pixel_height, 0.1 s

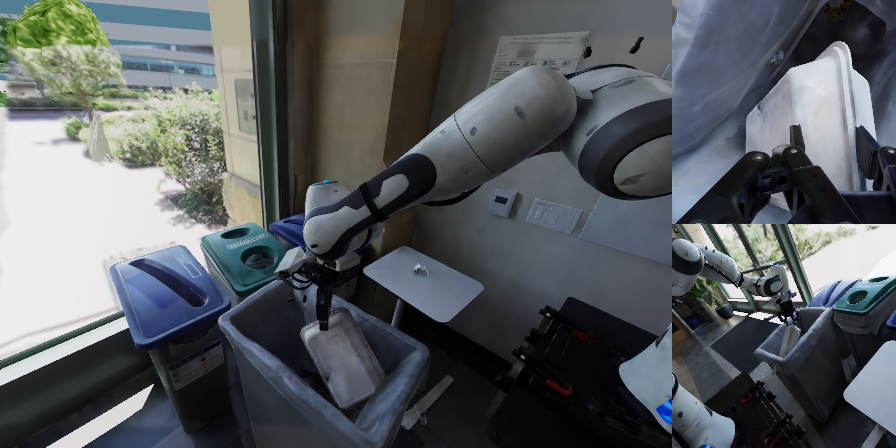R 4 520 505, 5 98 -18, 7 18 98, 41. Camera 698, 3 44 90, 100 -6 0

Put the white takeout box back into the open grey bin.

R320330148498501503460
